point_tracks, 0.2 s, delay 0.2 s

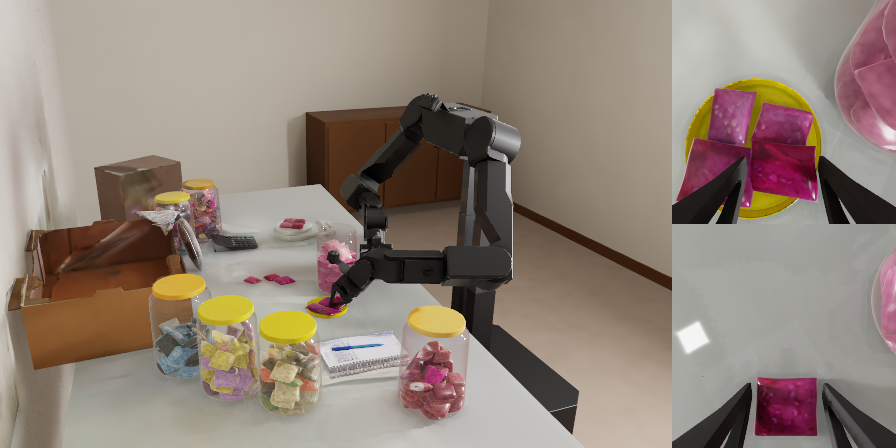R 126 156 1890, 0 98 -21, -100 1 2, 55. L 7 210 1704, -52 64 56, 51 -29 81, 55. Camera 809, 0 -94 -34
0: (375.7, 236.4, 1.915)
1: (388.3, 274.2, 1.889)
2: (364.4, 274.3, 1.891)
10: (362.0, 273.6, 1.636)
11: (345.2, 293.8, 1.734)
12: (331.7, 304.3, 1.673)

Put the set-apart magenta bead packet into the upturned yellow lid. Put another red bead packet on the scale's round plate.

0: (363.4, 214.6, 1.944)
1: (377.2, 251.3, 1.906)
2: (347.4, 250.6, 1.914)
10: (391.9, 254.5, 1.627)
11: (368.3, 271.6, 1.728)
12: (355.8, 283.9, 1.652)
